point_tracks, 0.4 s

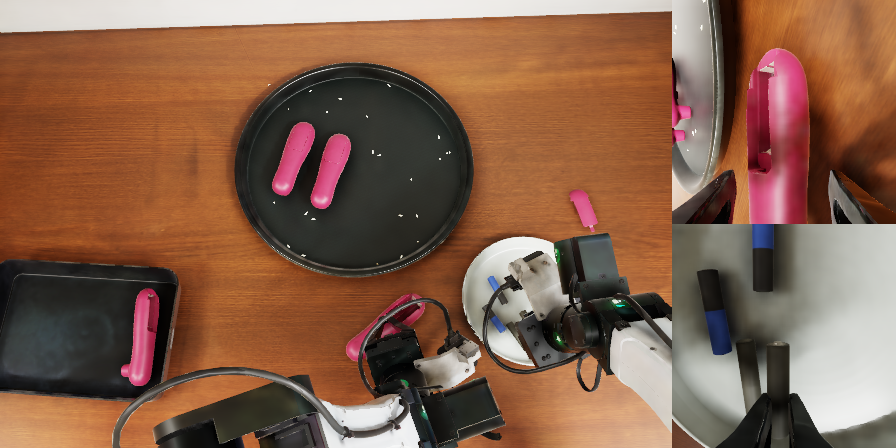R 270 144 889, -8 19 98, 90 -41 15, 9. L 75 152 899, -9 -49 87, 30 82 49, 47. Camera 925, -3 -37 -93
0: (576.4, 327.9, 0.771)
1: (528.3, 335.8, 0.887)
2: (546.8, 326.3, 0.891)
10: (406.8, 399.6, 0.795)
11: (397.3, 353.5, 0.916)
12: (384.4, 317.4, 0.883)

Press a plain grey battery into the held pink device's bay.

0: (564.4, 309.3, 0.763)
1: (520.5, 315.9, 0.879)
2: (534.4, 311.5, 0.882)
10: (386.3, 401.3, 0.768)
11: (403.8, 380.2, 0.892)
12: (378.3, 321.7, 0.871)
